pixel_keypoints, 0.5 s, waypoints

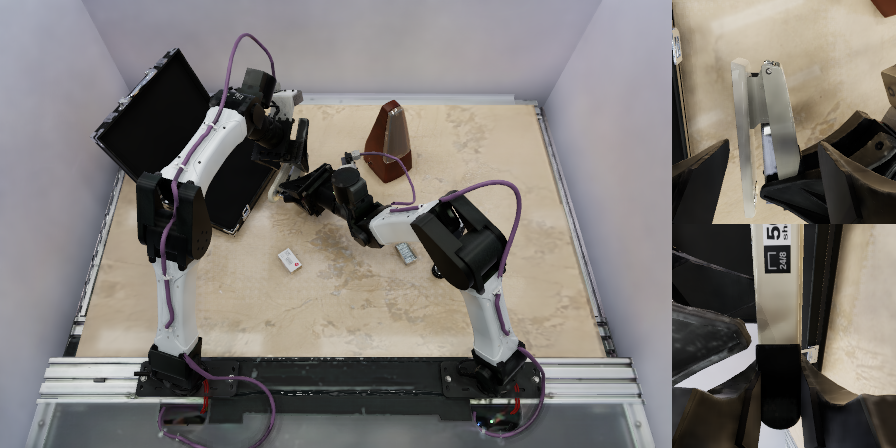R -108 -80 1021, -70 -44 57, 29 56 78, 25. L -104 -137 1023, 41 17 90, 89 14 -44, 72. Camera 955, 0 -48 -88

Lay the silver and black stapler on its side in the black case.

R489480500451444510455452491 L431395522478419519442414521
